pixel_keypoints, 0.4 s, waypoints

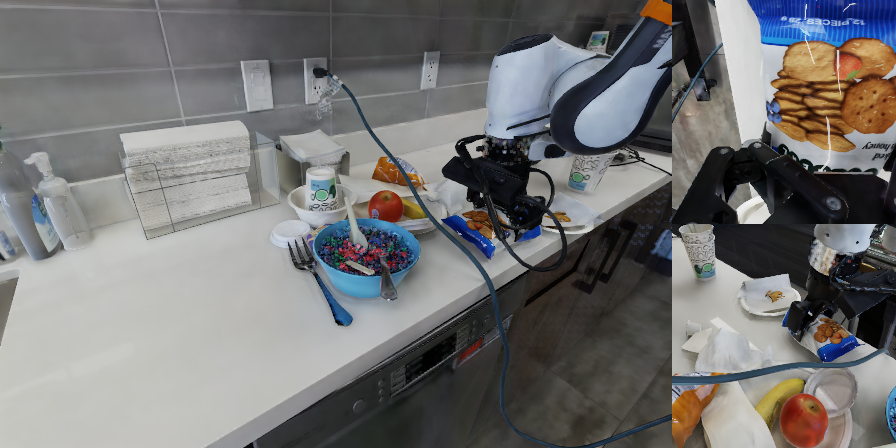R 332 11 670, 18 79 59, -52 -43 74, 81. Camera 367, 0 -87 -50

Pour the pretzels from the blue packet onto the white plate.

R669430497687524493639489501
